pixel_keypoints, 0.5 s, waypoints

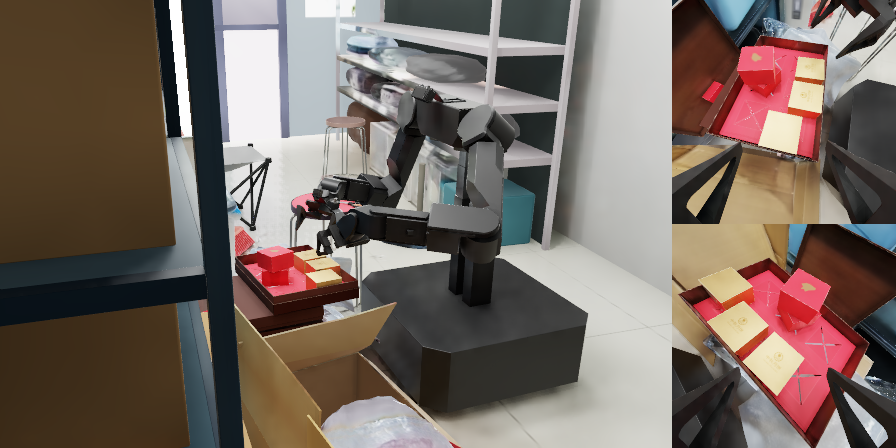R -77 22 2022, -36 83 -41, -92 -25 30, 99. L -7 67 1767, -44 50 75, 78 -20 59, 99. Camera 829, 0 -94 -34

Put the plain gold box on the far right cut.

R486470466498525471461516459 L545510470540535473505551468
